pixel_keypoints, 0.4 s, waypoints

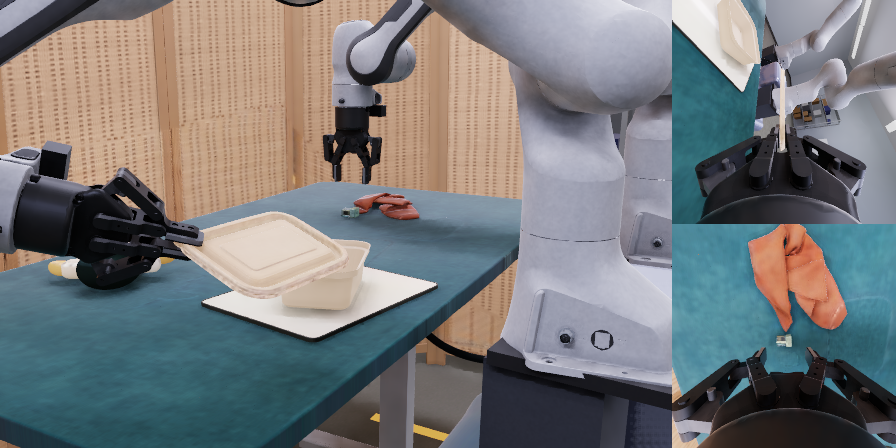R 35 -105 1569, 0 98 22, 87 11 -49, 62. L -158 18 725, 95 20 24, 29 -86 -41, 8. Camera 340, 0 -97 -22

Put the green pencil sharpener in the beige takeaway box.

R514394511497471512531477510 L227491500350514502346539498
